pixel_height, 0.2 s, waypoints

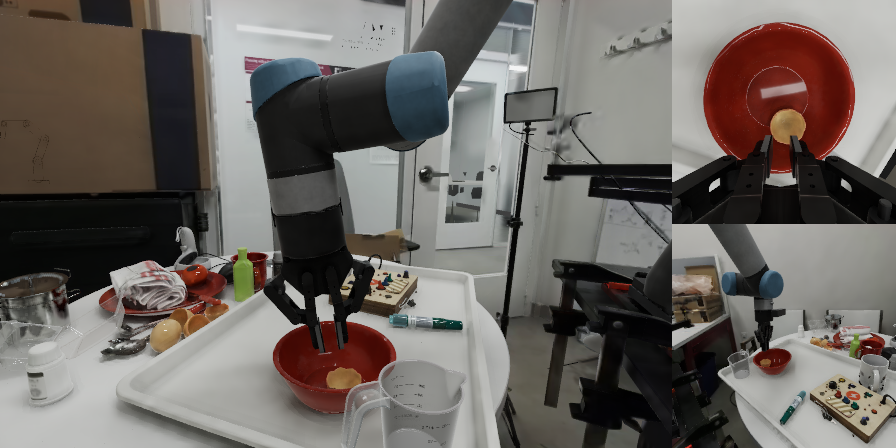R -7 202 363, 16 99 2, 98 -16 11, 17. Camera 307, 0 18 98, 100 -1 0

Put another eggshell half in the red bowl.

R327330109500500500501
